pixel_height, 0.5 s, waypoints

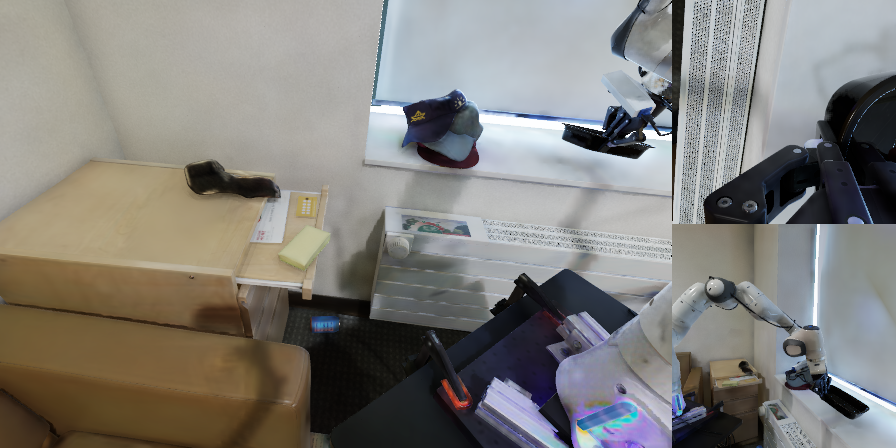R 734 343 800, -2 96 29, -4 -29 96, 9. Camera 485, 4 63 77, 100 -6 0

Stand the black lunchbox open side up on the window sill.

R612148124497503500491
